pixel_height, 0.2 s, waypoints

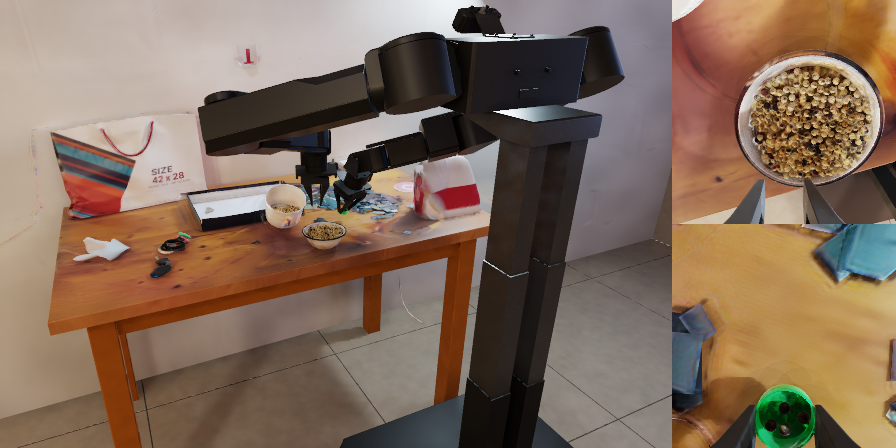R 23 560 1402, -28 92 27, 70 1 71, 28. L -52 473 1233, -1 100 7, 100 0 9, 18. Camera 598, 0 40 92, 100 0 0

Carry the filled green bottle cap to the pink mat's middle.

R348194074502502502496 L316201125500500500502
